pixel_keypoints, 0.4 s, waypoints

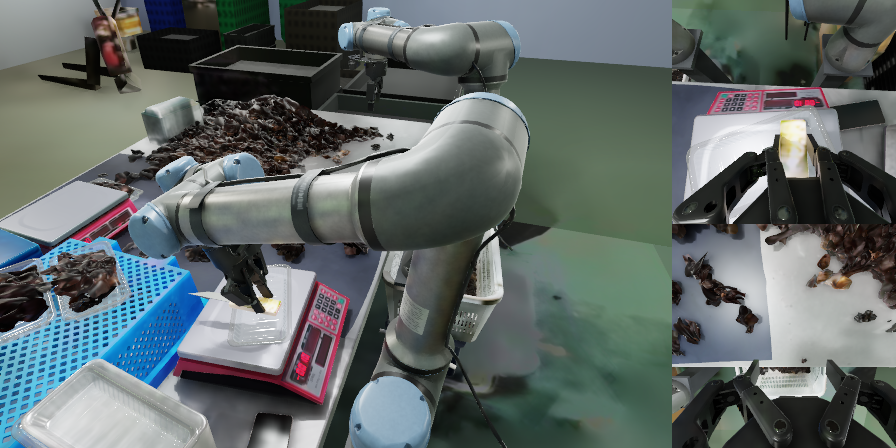R 138 -429 1531, -1 83 56, 30 -54 79, 87. L -150 158 857, 42 81 42, -24 54 -80, 37. Camera 800, 0 -83 -56

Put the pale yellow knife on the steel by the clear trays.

R539276500534334497541318503 L340654339375734362382720330
